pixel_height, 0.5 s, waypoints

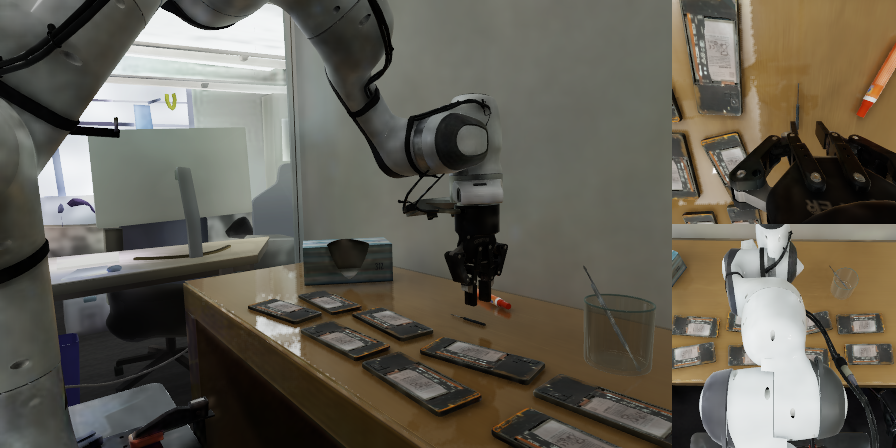R 244 224 768, 1 100 0, 84 -1 54, 33. Camera 272, 0 11 99, 100 4 0

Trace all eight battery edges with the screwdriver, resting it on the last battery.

R478301040500500500501
